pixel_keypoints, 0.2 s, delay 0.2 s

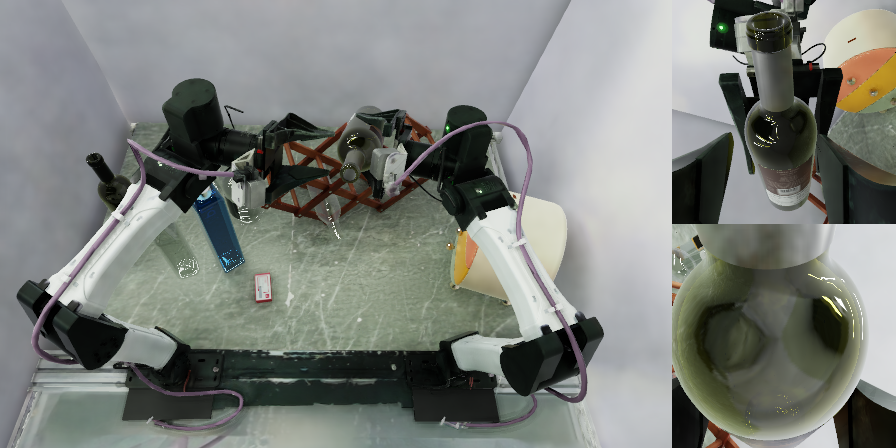R 42 -152 731, -94 -25 21, 11 -85 -51, 74. L -21 -108 637, 98 19 -7, -12 83 54, 61. Camera 947, 4 -52 -85

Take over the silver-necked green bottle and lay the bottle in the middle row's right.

R589396497521396484526354512 L414379496484434492490367498
